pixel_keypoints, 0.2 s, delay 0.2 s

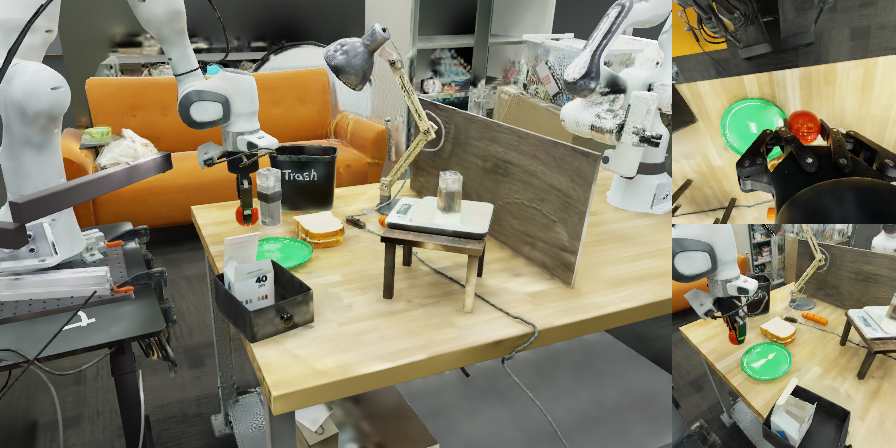R -222 -22 1392, -1 93 37, -23 -36 90, 55. Camera 576, 0 -93 -38

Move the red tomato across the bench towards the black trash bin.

R397410530401484535401472524
